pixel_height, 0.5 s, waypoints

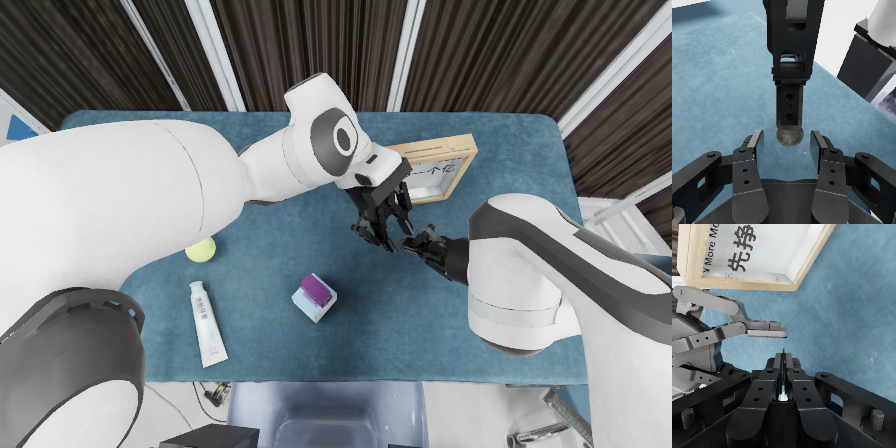R 150 643 229, -53 71 47, 54 71 -46, 2. L 126 656 252, 52 71 -48, -67 -2 -74, 42. Camera 835, 1 92 39, 100 -1 0

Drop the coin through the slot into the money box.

R414246190499500500498 L398237179500500500502
